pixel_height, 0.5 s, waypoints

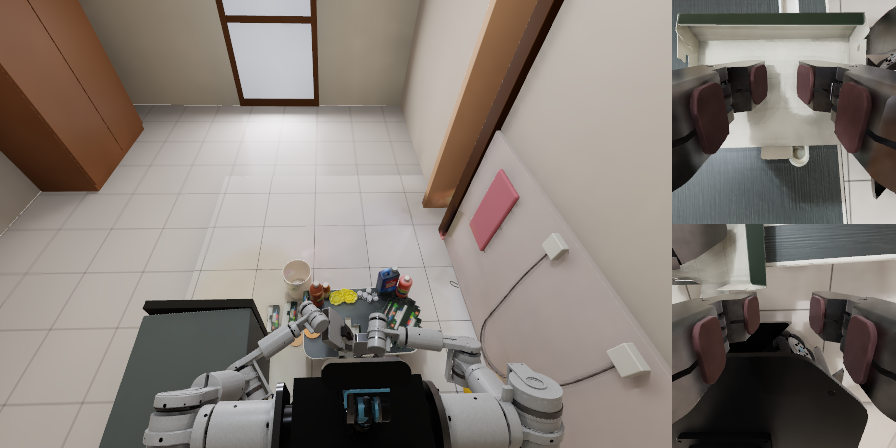R 174 1519 424, 0 100 -7, 100 0 -2, 60. L 107 1531 517, 47 88 -1, -2 0 -100, 40. Camera 1549, 1 76 65, 100 -2 0

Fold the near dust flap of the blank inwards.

R367362030500501500499 L351344018
